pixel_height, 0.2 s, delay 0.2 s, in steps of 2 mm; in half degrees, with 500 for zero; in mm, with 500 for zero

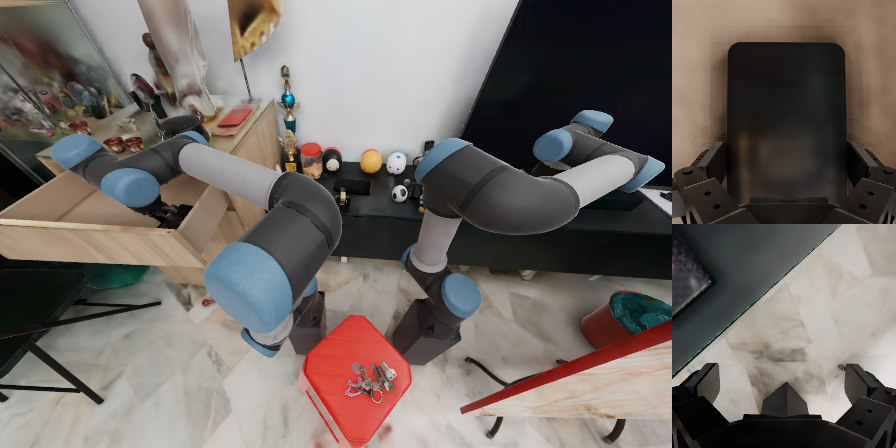R 694 522 609, 1 100 2, 70 1 -72, 85. L -497 508 473, 6 97 23, 98 -1 -22, 79. Camera 1277, 1 73 68, 100 -1 0

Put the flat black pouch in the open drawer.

R524200378 L176223382500500500506
